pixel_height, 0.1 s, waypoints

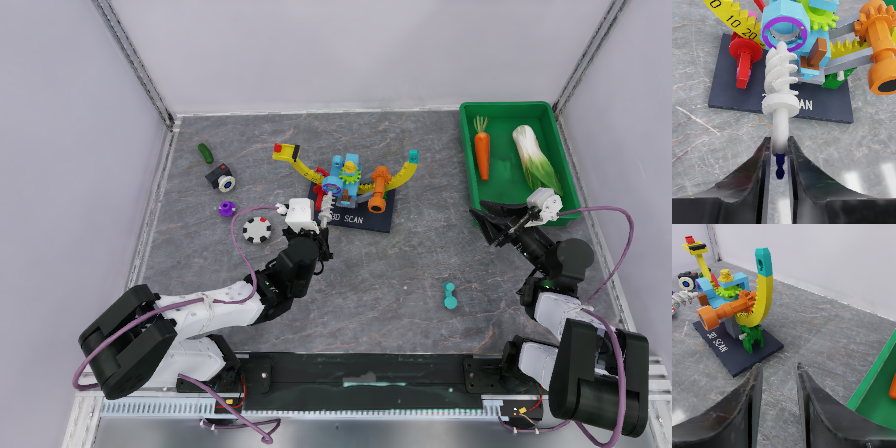R 262 746 441, -63 -15 76, 77 0 64, 24. L -66 822 437, 21 27 94, 96 -25 -14, 12. Camera 948, -4 88 48, 100 4 0

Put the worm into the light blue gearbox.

R481207202500500500499 L323228129501500499488
